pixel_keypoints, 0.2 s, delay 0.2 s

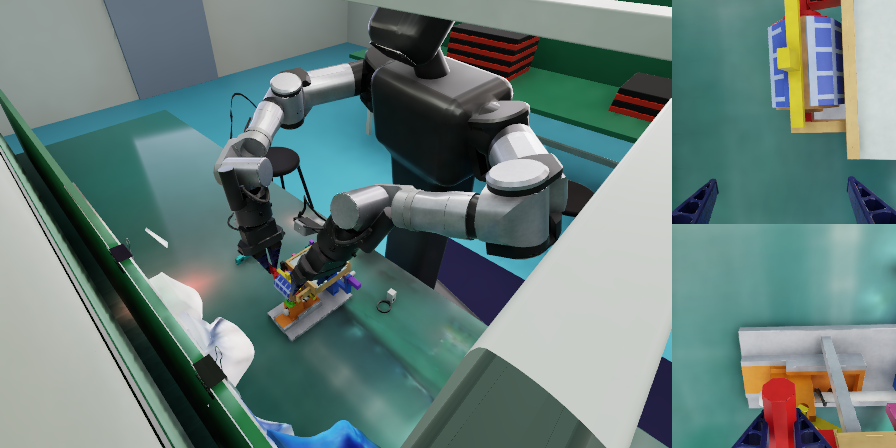R -174 120 970, 9 82 56, 75 -43 51, 16. L -69 146 844, -46 61 64, 71 -17 68, 76. Camera 871, 0 -76 -65

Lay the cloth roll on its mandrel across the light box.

R429514494434571499440566491 L494550500487583503453603497
